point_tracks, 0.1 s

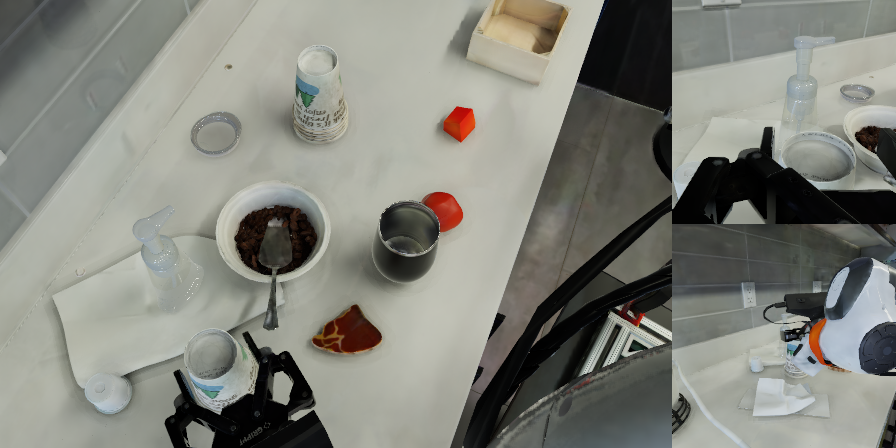R -131 143 640, -51 -65 57, 86 -46 24, 76. Camera 789, 0 -47 -88
0: (262.7, 454.2, 0.571)
1: (172.9, 380.7, 0.628)
2: (253.9, 334.9, 0.651)

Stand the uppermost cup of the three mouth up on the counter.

0: (249.2, 434.0, 0.594)
1: (164.4, 364.6, 0.652)
2: (243.4, 321.5, 0.675)
